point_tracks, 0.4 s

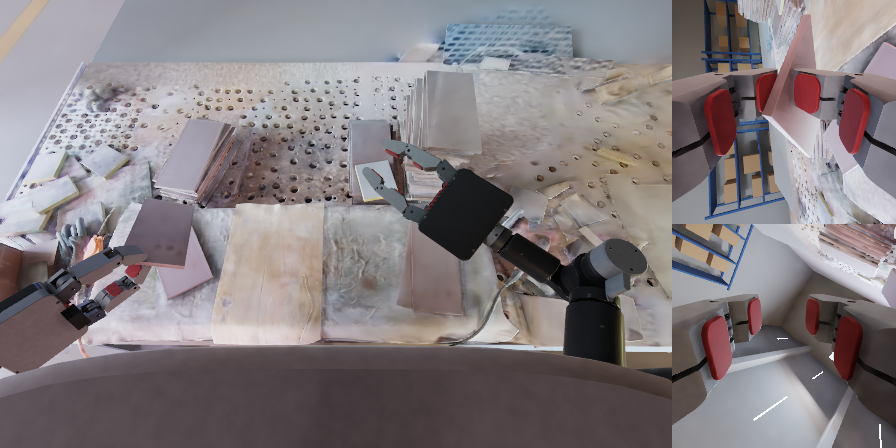R 88 -136 675, -75 -58 32, -58 81 10, 54. L -400 65 668, 57 -56 60, -15 65 75, 12. Base. Camera 805, -1 -47 -88
0: (425.6, 190.4, 0.637)
1: (388.2, 144.9, 0.671)
2: (367.5, 173.9, 0.679)
10: (84.4, 295.3, 0.596)
11: (146.6, 259.7, 0.680)
12: (141.9, 250.8, 0.656)
base: (0.000, 0.000, 0.000)

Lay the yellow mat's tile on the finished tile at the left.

0: (425.5, 190.3, 0.637)
1: (388.0, 144.9, 0.671)
2: (367.4, 173.8, 0.679)
10: (94.0, 301.4, 0.628)
11: (152.9, 267.7, 0.713)
12: (148.9, 259.4, 0.689)
base: (0.000, 0.000, 0.003)
